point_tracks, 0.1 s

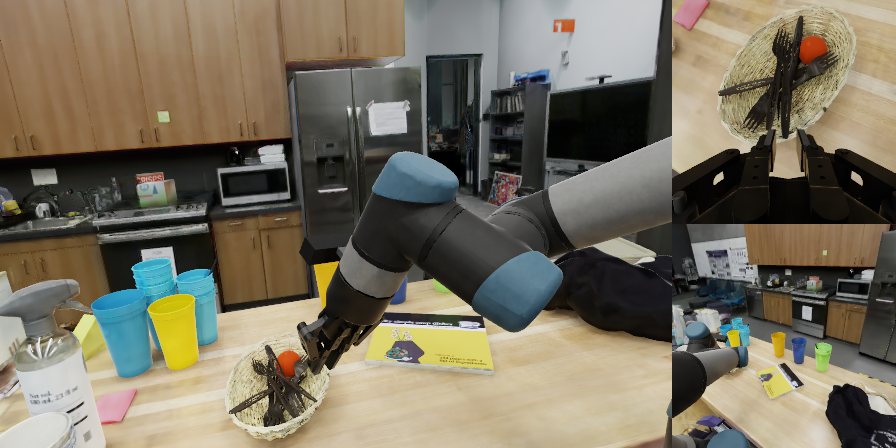R -15 184 524, -34 80 49, 78 -5 63, 20. Camera 433, -8 -97 -25
0: (357.2, 296.2, 0.465)
1: (312.9, 362.3, 0.511)
2: (336.0, 354.4, 0.536)

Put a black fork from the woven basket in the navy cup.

0: (349.7, 302.5, 0.477)
1: (306.8, 367.0, 0.522)
2: (329.5, 359.1, 0.548)
